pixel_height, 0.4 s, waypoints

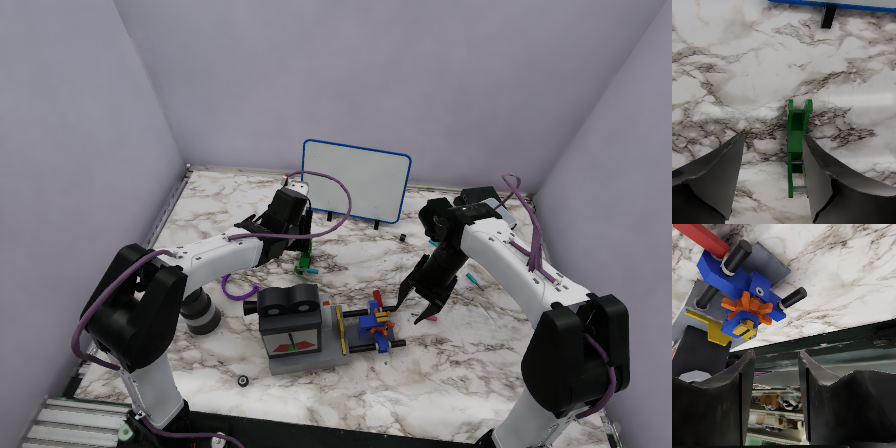R 176 668 319, -20 97 -11, 79 10 -61, 40. L -86 703 530, 11 64 76, 99 0 -14, 52. Camera 810, 2 78 63, 100 -3 0

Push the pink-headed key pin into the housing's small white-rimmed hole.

R415306126515457523501 L293236107500500499501
